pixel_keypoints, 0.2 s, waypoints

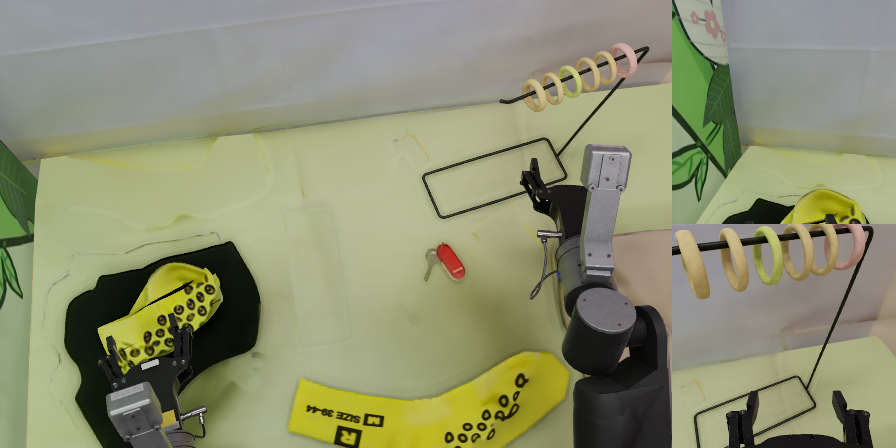R 289 -66 1005, 7 -68 73, 100 8 -2, 70. L -231 135 956, -32 -75 57, 94 -31 12, 69. Camera 1091, 0 -33 -94

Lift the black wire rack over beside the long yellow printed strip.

R740489509710374500779404499 L329802500347648500271687500
